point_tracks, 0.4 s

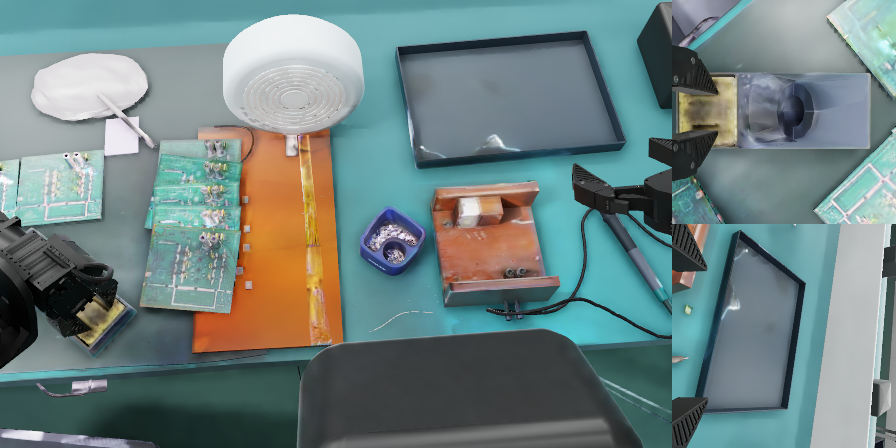R 357 -91 901, -28 -42 86, 94 -32 15, 108. L -328 116 909, -7 39 92, 61 -71 35, 35. Camera 911, 0 -44 -90
0: (668.5, 189.9, 0.798)
1: (562.3, 170.2, 0.892)
2: (646.7, 141.3, 0.911)
10: (64.5, 282.6, 0.799)
11: (106.2, 295.1, 0.919)
12: (76.1, 326.0, 0.900)

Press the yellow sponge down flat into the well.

10: (65.8, 284.8, 0.804)
11: (117.4, 286.5, 0.930)
12: (65.4, 339.7, 0.897)
